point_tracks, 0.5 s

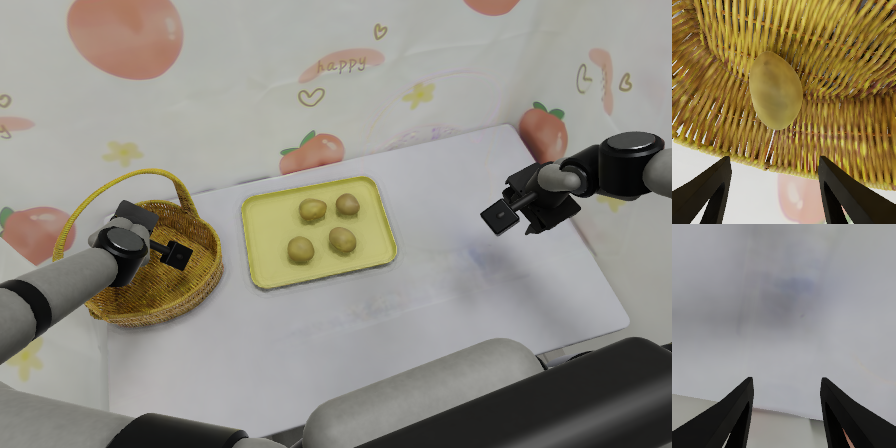R 324 -7 756, 0 46 89, -49 -77 40, 43. L -392 23 810, -45 5 89, -37 90 -24, 54. Camera 822, 0 -47 -88
0: (552.3, 182.6, 0.649)
1: (534.1, 234.1, 0.743)
2: (510.2, 206.4, 0.768)
10: (127.9, 233.8, 0.703)
11: (116.3, 254.3, 0.801)
12: (135.7, 218.3, 0.819)

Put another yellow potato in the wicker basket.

0: (551.0, 183.2, 0.648)
1: (533.3, 235.1, 0.742)
2: (508.4, 206.3, 0.768)
10: (177.1, 232.9, 0.655)
11: (167.1, 262.8, 0.756)
12: (183.9, 218.9, 0.775)
